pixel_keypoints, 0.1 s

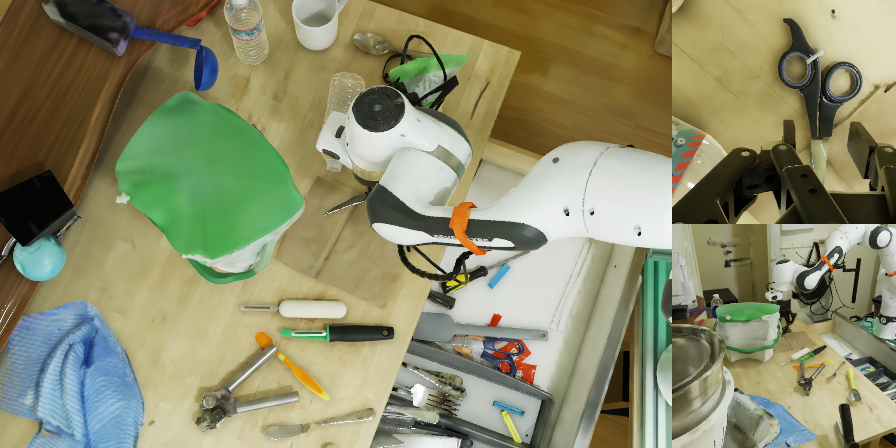R 62 -63 1338, 2 25 97, 34 91 -25, 42. Camera 1310, -1 -25 -97

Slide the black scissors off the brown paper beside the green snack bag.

R540412499532424499543468500
